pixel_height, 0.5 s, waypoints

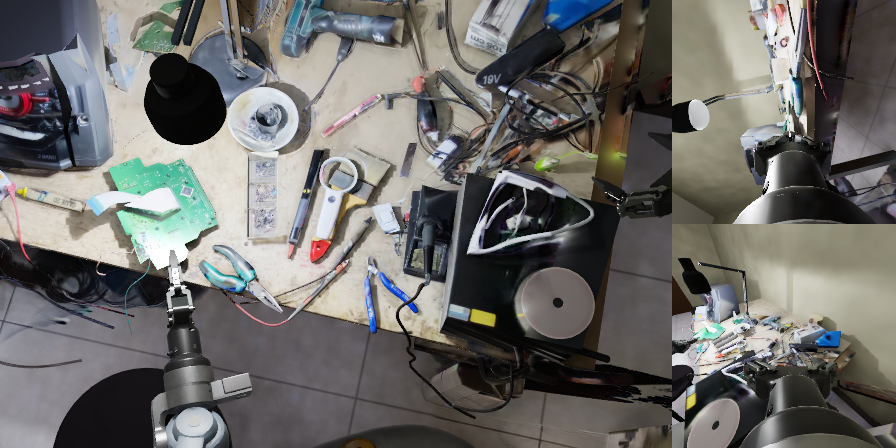R 388 1073 407, -51 58 64, 79 1 61, 103. L -259 1286 320, -19 10 98, -17 98 -13, 2. Camera 1318, 0 96 28, 100 0 0

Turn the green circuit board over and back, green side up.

L162259141506501501498
